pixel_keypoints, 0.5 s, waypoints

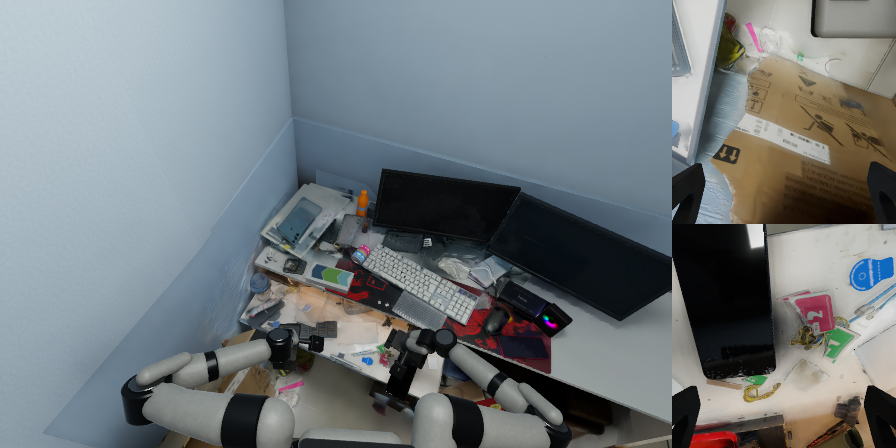R 224 444 1131, -12 60 79, -85 -48 23, 89. L -148 405 1041, -4 64 77, -4 76 -64, 89. Camera 1259, 3 -65 -76

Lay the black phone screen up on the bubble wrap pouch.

R574704502582734495553709502 L449669500
